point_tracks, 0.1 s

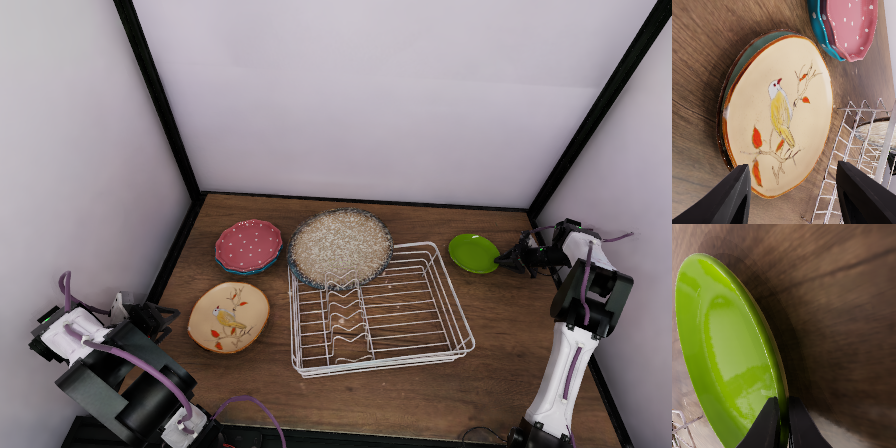R 484 110 1047, -62 17 76, 61 71 34, 3. L -366 216 778, 42 -2 91, 51 -82 -26, 44. Camera 859, 2 -67 -74
0: (542.4, 257.0, 0.956)
1: (497.3, 258.5, 1.043)
2: (500.9, 263.8, 1.051)
10: (116.5, 339.4, 0.669)
11: (175.8, 310.9, 0.770)
12: (164.4, 332.8, 0.786)

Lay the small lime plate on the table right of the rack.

0: (542.0, 256.9, 0.956)
1: (496.3, 257.3, 1.042)
2: (501.6, 264.9, 1.053)
10: (116.5, 339.5, 0.669)
11: (175.8, 310.7, 0.770)
12: (164.3, 332.9, 0.786)
